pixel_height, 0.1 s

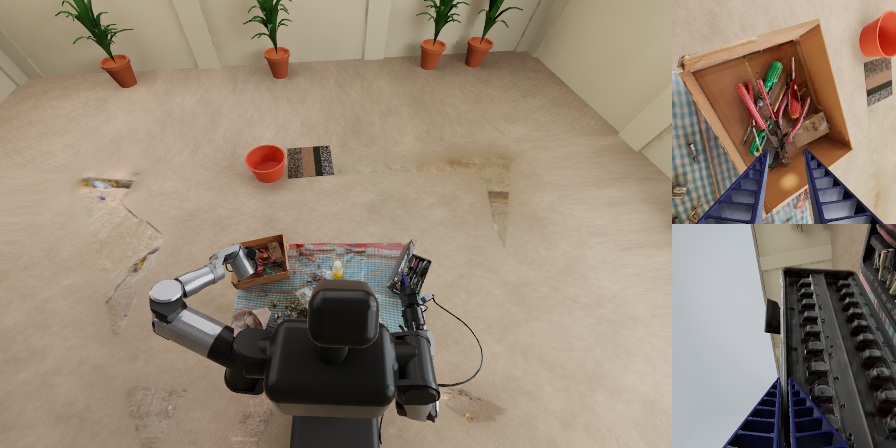R 313 1155 499, -3 -8 100, -12 99 8, 9. L -386 1119 550, -20 87 46, 12 -44 89, 36. Camera 1308, 0 83 56, 100 0 0

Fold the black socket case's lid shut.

R403274151500500500499 L251260189500500500501
